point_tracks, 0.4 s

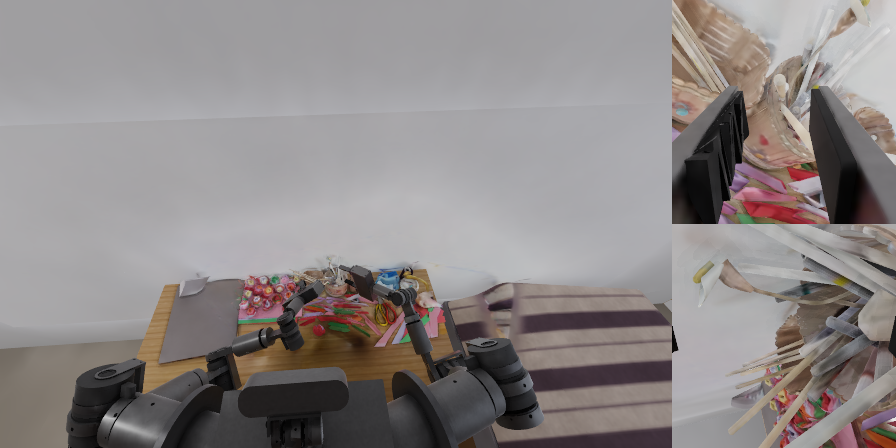R 41 241 1298, -71 -20 68, 29 79 54, 90. L -98 272 1228, 27 -20 94, 79 -52 -34, 26. Camera 1285, 0 -66 -75
0: (364.0, 283.2, 1.217)
1: (341.3, 266.2, 1.269)
2: (347.6, 282.1, 1.328)
10: (304.2, 295.9, 1.115)
11: (318.2, 281.8, 1.220)
12: (310.5, 286.3, 1.236)

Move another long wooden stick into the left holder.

0: (363.9, 283.2, 1.217)
1: (341.3, 266.2, 1.269)
2: (347.6, 282.1, 1.328)
10: (306.1, 294.0, 1.133)
11: (319.6, 280.2, 1.238)
12: (312.5, 284.5, 1.253)
